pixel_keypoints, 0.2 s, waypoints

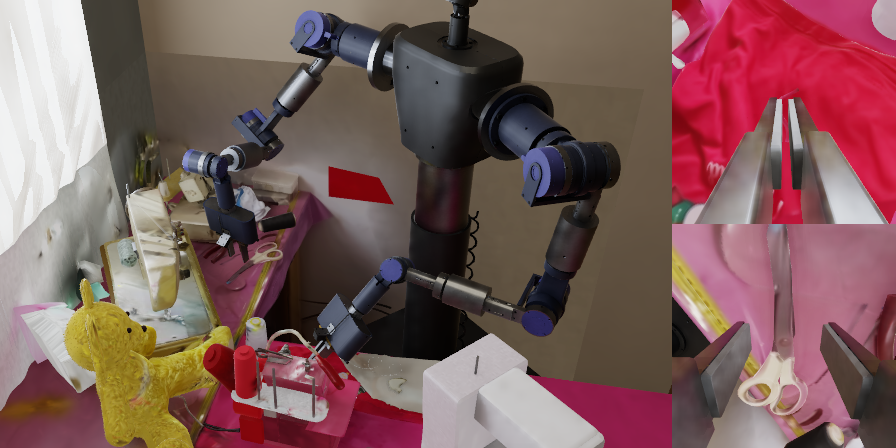R -275 87 2167, 8 75 66, -83 -32 46, 43. L -60 340 1862, -62 75 22, -37 -52 77, 4. Camera 1359, 0 -83 -56

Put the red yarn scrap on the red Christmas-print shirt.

R396497502410550502396540500 L506655500473701503478717497
